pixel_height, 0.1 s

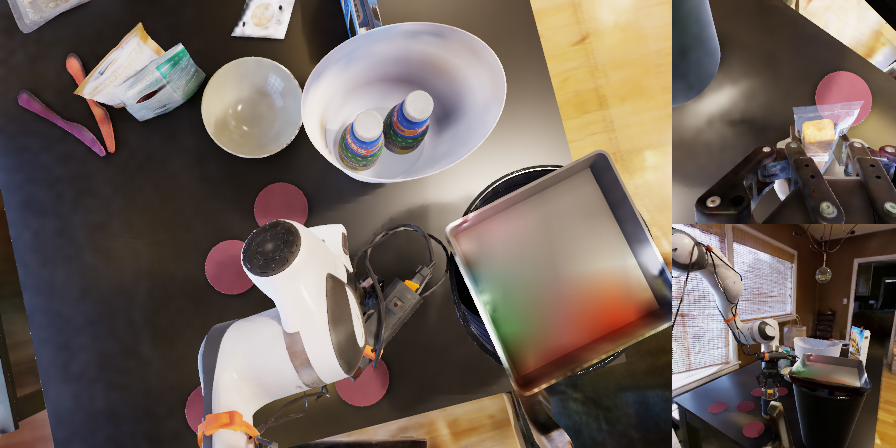R 76 1031 -73, 36 88 -30, -64 1 -77, 28. Camera 1153, 3 100 8, 100 -3 0

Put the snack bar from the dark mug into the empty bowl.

R370331144500500500472
